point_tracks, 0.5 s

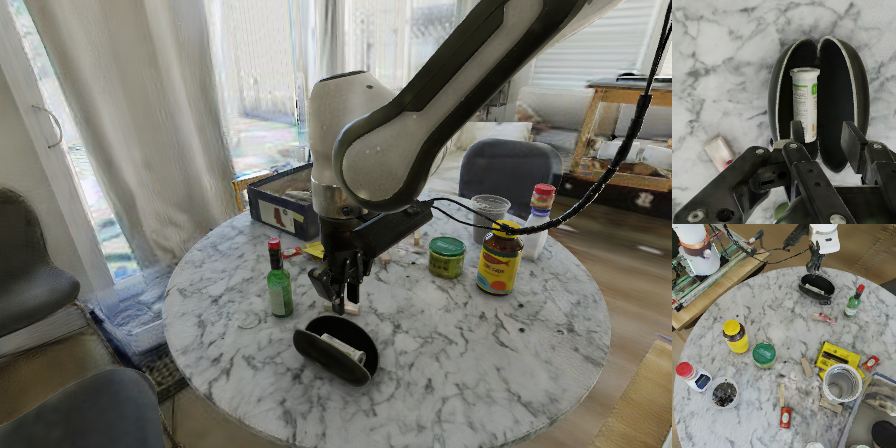R 17 128 592, 3 90 44, -67 34 -66, 35. Camera 520, -3 -89 -45
0: (344.4, 237.1, 0.540)
1: (356.5, 293.7, 0.610)
2: (334.9, 309.8, 0.574)

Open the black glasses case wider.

0: (333.9, 242.9, 0.552)
1: (346.1, 296.4, 0.625)
2: (325.9, 313.2, 0.588)
